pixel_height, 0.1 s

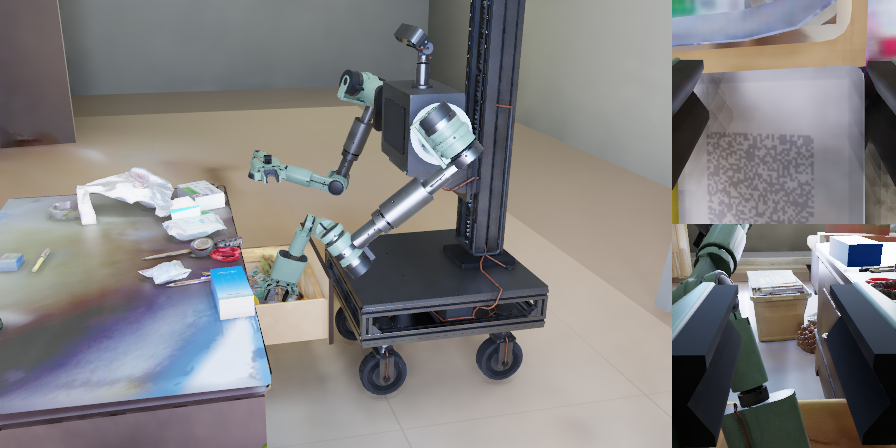R -210 627 2155, 21 0 -98, -98 1 -21, 30. L -200 988 2000, -35 89 28, 93 31 17, 53. Base. Head 0 52. Camera 1241, 0 34 94, 100 0 0

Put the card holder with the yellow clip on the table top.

R272179614500500500502 L273296261500500500501 B500500500
